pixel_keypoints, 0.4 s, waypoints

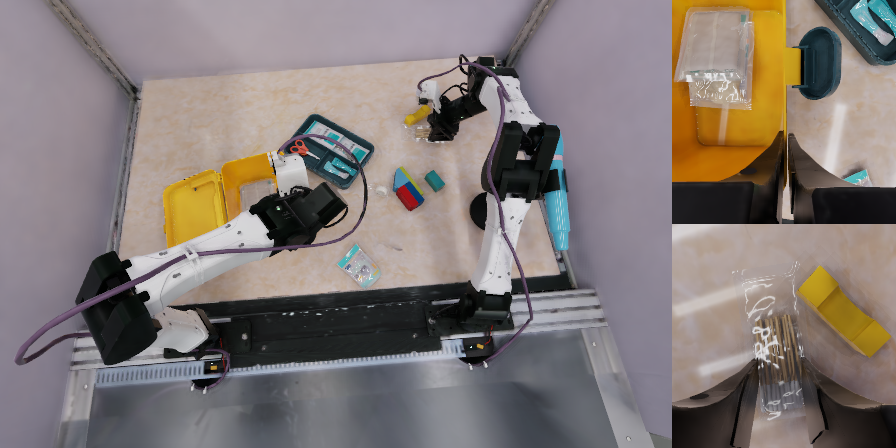R 269 -262 962, -62 12 78, 22 -92 32, 40. L -88 -28 773, -17 -40 90, 97 -24 8, 2. Camera 840, -2 -34 -94

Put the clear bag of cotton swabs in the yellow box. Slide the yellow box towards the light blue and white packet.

R633342500594370507594361494 L465515502470479503451486500
